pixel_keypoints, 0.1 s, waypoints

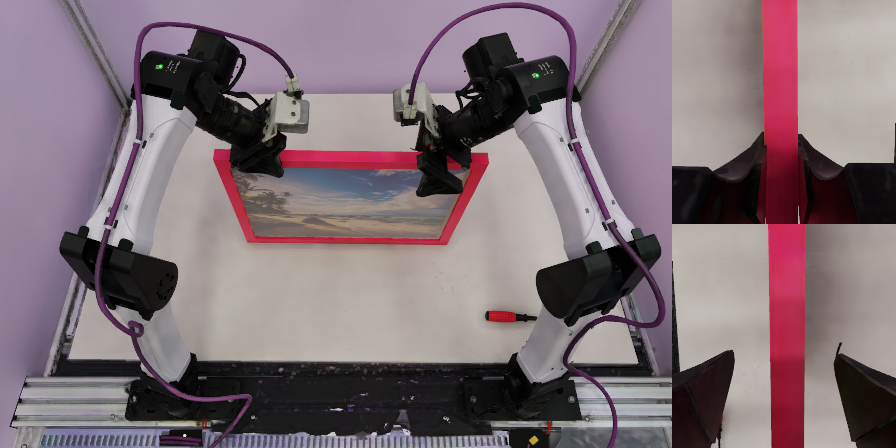R 139 -92 813, -69 31 66, 2 -89 45, 81. L -91 -98 814, 71 32 63, -2 90 -43, 20. Camera 968, -1 -50 -86

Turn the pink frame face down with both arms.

R649370498586454500583380496 L382362499444418506444404495
